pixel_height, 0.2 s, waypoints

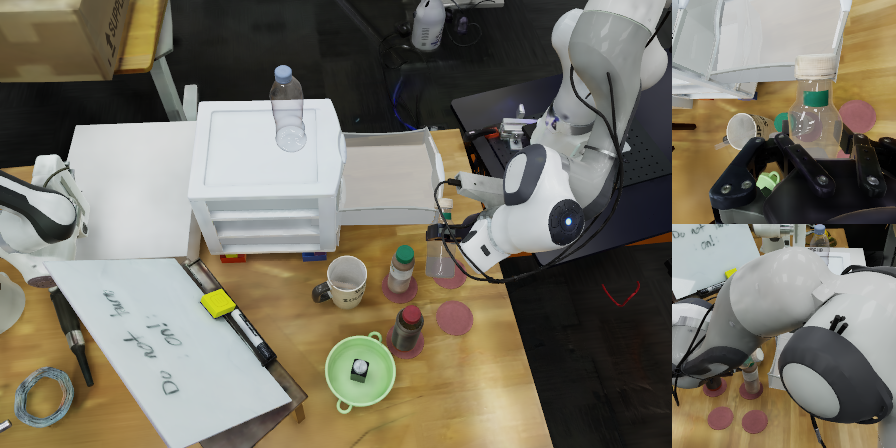R 222 1005 571, -39 83 40, 92 38 10, 55. Camera 1255, 0 86 52, 100 0 0

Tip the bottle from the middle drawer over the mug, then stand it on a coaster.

R447240223525509502460
